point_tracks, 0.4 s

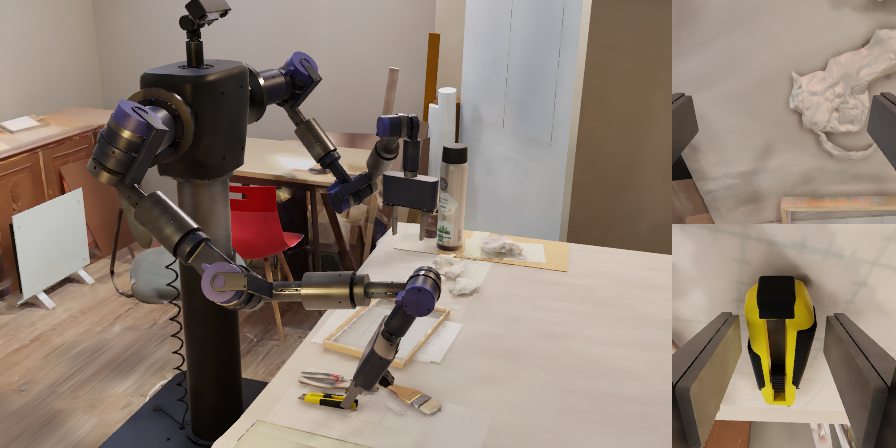R 27 352 1514, -46 79 40, -24 33 -91, 36. L 204 25 2097, -1 94 34, 87 17 -46, 75. Camera 876, 0 -94 -34
0: (377.6, 354.3, 1.466)
1: (352.4, 389.5, 1.540)
2: (346.2, 404.4, 1.488)
10: (409.9, 192.4, 2.056)
11: (423.8, 236.0, 2.075)
12: (392.9, 230.0, 2.119)

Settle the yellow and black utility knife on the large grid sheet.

0: (377.6, 352.0, 1.464)
1: (352.8, 386.1, 1.542)
2: (345.7, 403.4, 1.482)
